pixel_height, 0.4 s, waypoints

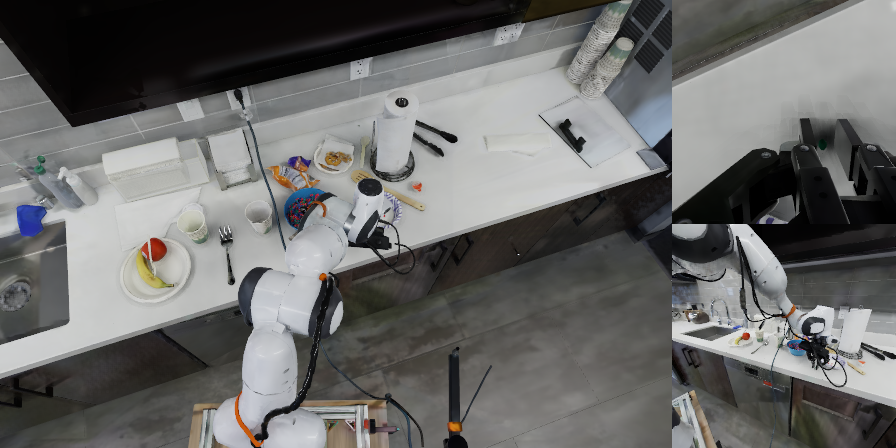R 92 1343 646, 0 100 0, -99 0 10, 21. Camera 1360, 0 88 47, 100 0 0

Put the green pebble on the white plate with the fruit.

R362239013500500500501
